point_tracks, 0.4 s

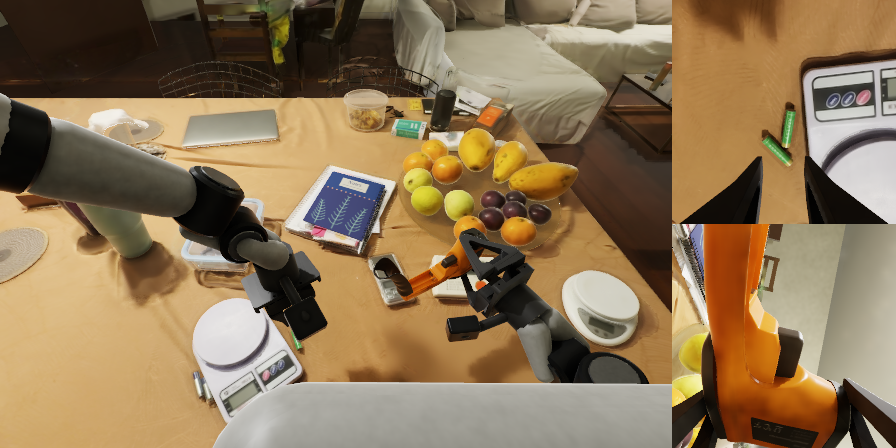R 211 48 540, -48 -64 60, -20 -58 -79, 72. L -68 147 534, 14 78 61, -86 40 -32, 26. Base. Camera 591, 0 -70 -71
0: (526.5, 312.5, 0.468)
1: (462.7, 267.3, 0.576)
2: (468.5, 238.1, 0.504)
10: (274.9, 262.4, 0.460)
11: (280.4, 322.2, 0.526)
12: (306.1, 308.4, 0.541)
base: (0.000, 0.000, 0.000)

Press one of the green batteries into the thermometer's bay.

0: (526.1, 312.4, 0.468)
1: (463.0, 262.0, 0.561)
2: (465.9, 245.8, 0.520)
10: (284.0, 276.1, 0.481)
11: (282.5, 330.5, 0.549)
12: (308.6, 319.7, 0.562)
